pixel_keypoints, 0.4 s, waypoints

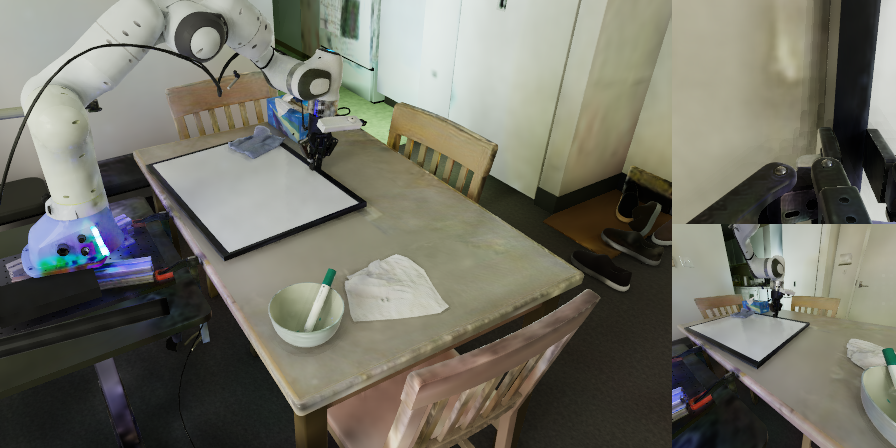R -63 -179 1710, -13 87 47, -82 17 -55, 20. Camera 822, 0 -84 -55

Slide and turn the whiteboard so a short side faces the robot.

R522375424520432426514432436
